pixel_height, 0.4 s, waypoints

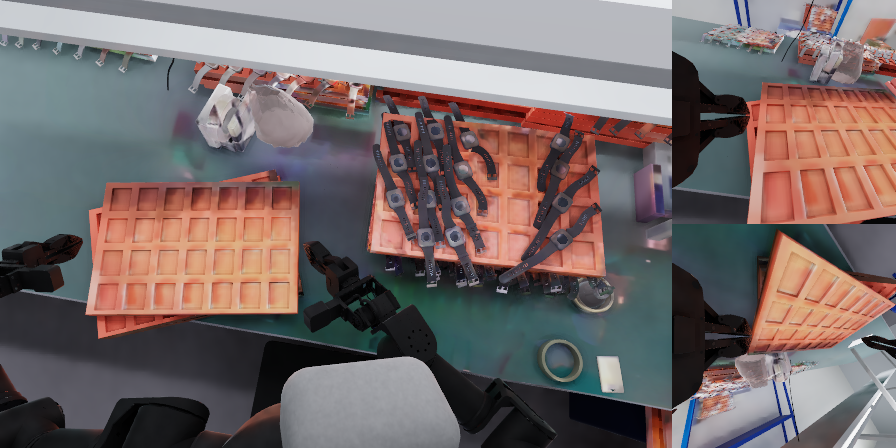R -68 991 248, -59 48 65, -2 -81 58, 0. L -622 992 261, 23 79 57, 3 58 -81, 0. Camera 1125, 0 96 29, 100 0 0

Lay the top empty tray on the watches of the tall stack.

R307247126499500501500 L077242131500500500500
